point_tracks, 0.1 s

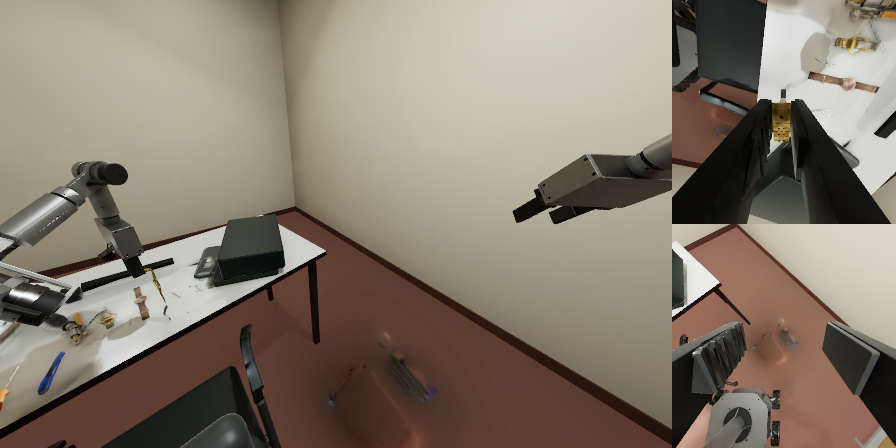R 440 -19 465, -4 40 92, 100 4 2, 72. L -602 141 647, -2 90 44, -84 -25 48, 16. Base. Camera 648, 0 -90 -44
0: (605.5, 183.5, 0.354)
1: (518.8, 214.3, 0.463)
2: (560.4, 215.9, 0.466)
10: (119.3, 235.8, 0.594)
11: (133.9, 268.6, 0.656)
12: (138.6, 272.8, 0.638)
base: (0.000, 0.000, 0.000)

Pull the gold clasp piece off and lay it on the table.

0: (605.3, 183.5, 0.355)
1: (518.9, 214.3, 0.464)
2: (560.2, 215.8, 0.466)
10: (125.2, 233.2, 0.598)
11: (141.4, 265.7, 0.660)
12: (143.2, 268.6, 0.649)
